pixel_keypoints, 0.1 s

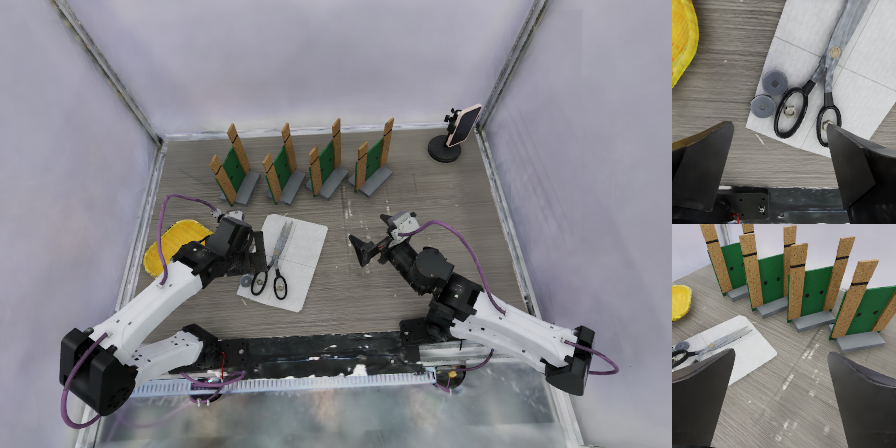R 79 9 826, -59 -71 38, 81 -53 25, 87. L -243 108 933, 1 -3 100, 99 -12 -1, 87. Camera 977, -2 -46 -89

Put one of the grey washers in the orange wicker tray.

R567562497515523495550487496 L398570492431558493392565492
